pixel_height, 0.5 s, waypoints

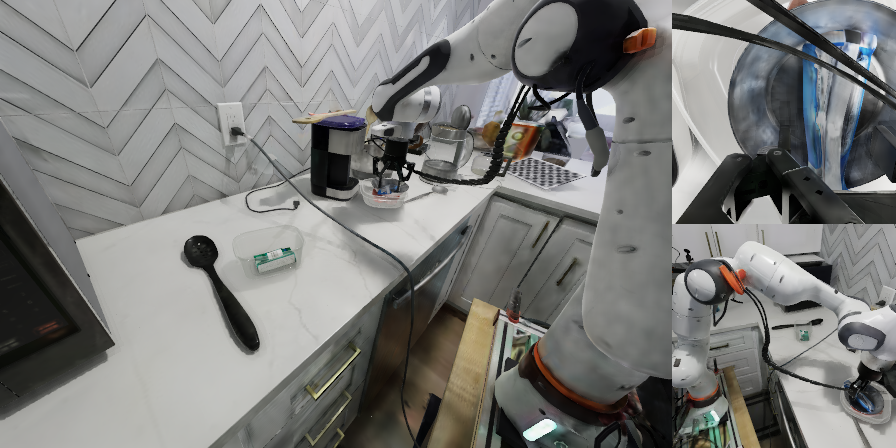R 206 341 806, -2 100 -8, 91 -2 -42, 61. Camera 408, 3 53 85, 100 -6 0

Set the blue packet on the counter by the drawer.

R389188063503500501460
